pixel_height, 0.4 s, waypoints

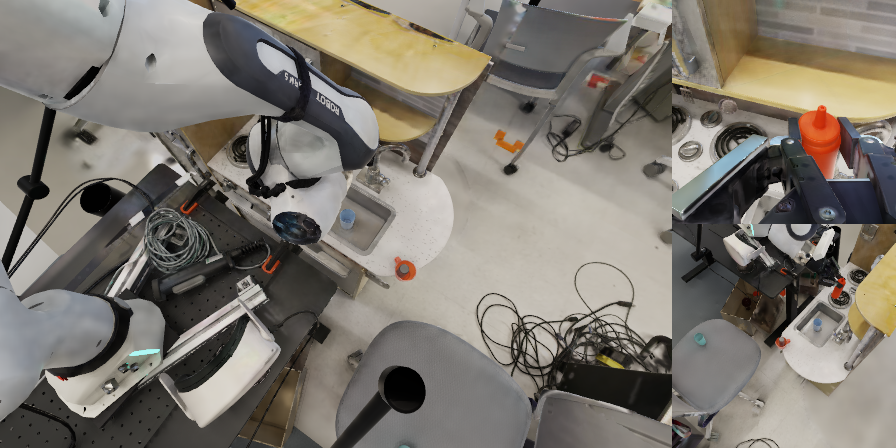R 30 571 442, 25 48 84, 96 -1 -28, 32. Camera 888, 0 92 38, 100 0 0

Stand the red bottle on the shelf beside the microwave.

R361114353499529500468
